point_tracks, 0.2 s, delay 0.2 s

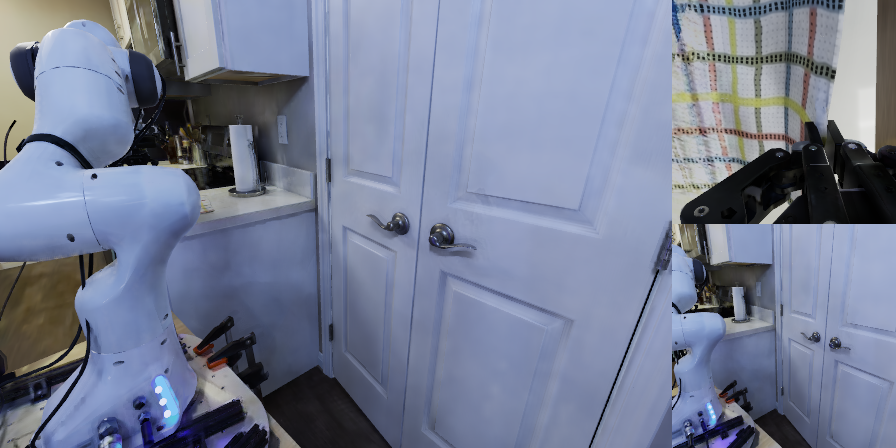R -696 -142 1078, -3 90 43, -89 17 -43, 9. Camera 330, -1 -94 -34
0: (134.3, 151.2, 1.027)
1: (147.5, 184.2, 1.084)
2: (138.2, 185.1, 1.072)

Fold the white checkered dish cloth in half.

0: (134.2, 150.2, 1.025)
1: (145.8, 183.6, 1.080)
2: (139.2, 184.2, 1.072)
